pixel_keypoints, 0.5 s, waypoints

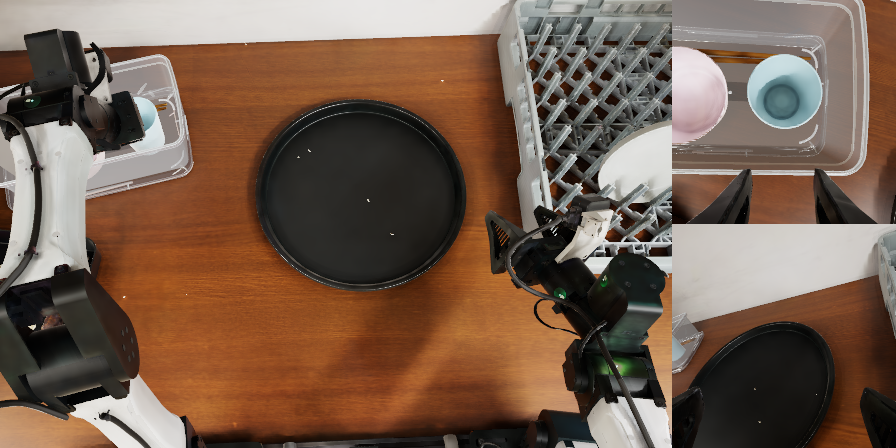R 245 -9 751, -38 -73 57, 87 -9 48, 89. L -322 -144 823, -11 -13 99, 96 -29 6, 36. Camera 893, 0 -37 -93

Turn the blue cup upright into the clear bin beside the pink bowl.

R736596500650496499710486501 L267358449307348456265365451
